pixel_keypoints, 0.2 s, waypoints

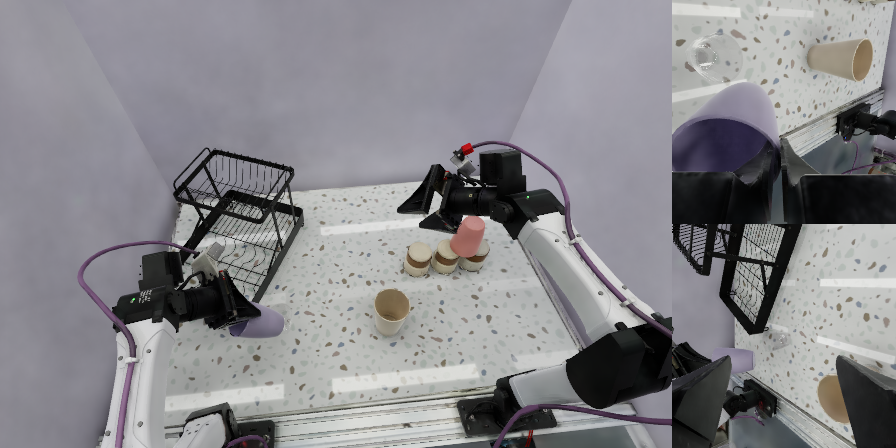R 173 -20 735, -67 -8 74, 67 35 65, 87. L -174 183 700, 58 4 81, 73 -46 -50, 5. Camera 873, -3 -63 -78

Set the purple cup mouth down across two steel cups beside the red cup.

R615495502550466468570501492 L364627491422598477419603477
